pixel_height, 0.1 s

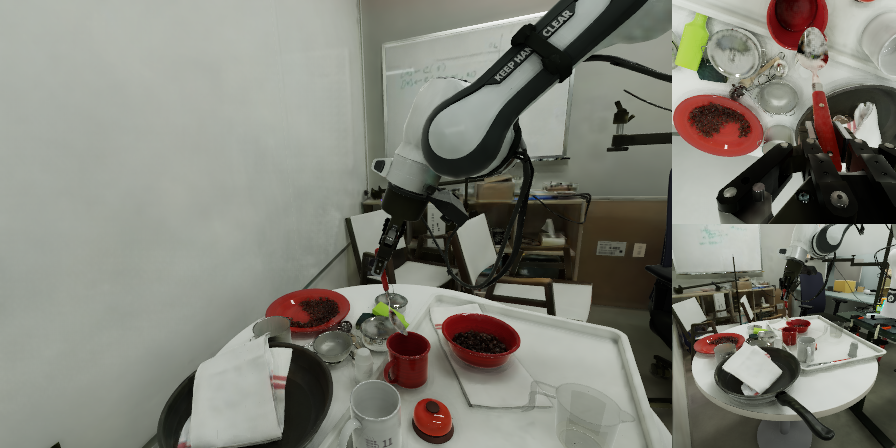R 66 232 558, -35 93 11, -27 1 -96, 17. Camera 497, -2 24 97, 100 7 0

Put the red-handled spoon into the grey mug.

R374274270498499502483
